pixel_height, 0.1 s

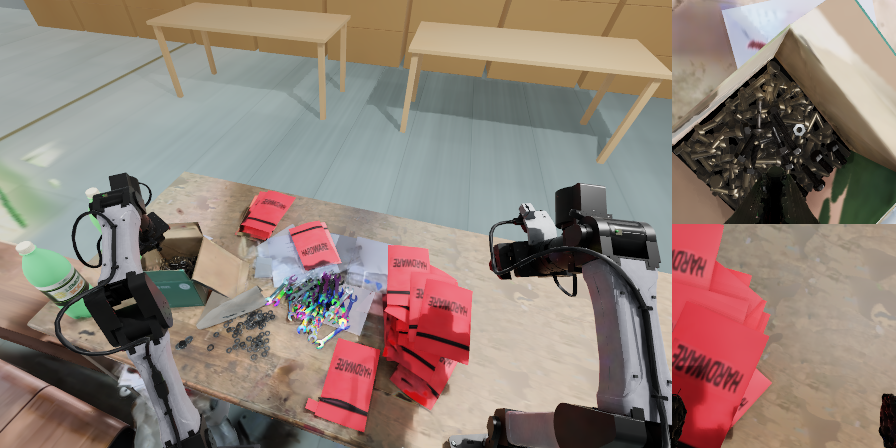R 375 544 415, -4 87 49, 100 1 6, 94. L -495 678 584, -19 92 34, 61 -16 78, 7. Camera 867, 0 71 70, 100 0 0

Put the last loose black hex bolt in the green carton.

R515265323500500500500 L157241177508484502493
